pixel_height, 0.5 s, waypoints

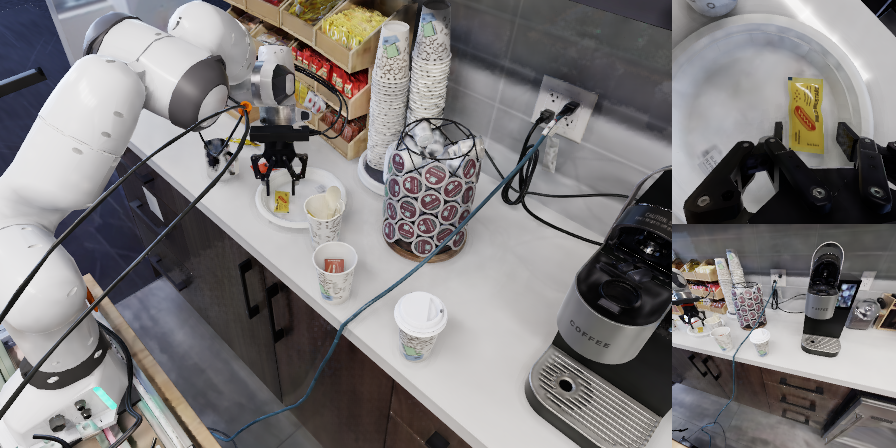R -138 841 1000, 1 91 -41, -100 -1 -3, 58. Camera 863, 0 69 72, 100 0 0

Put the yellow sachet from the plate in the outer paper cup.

R283194011502500499499
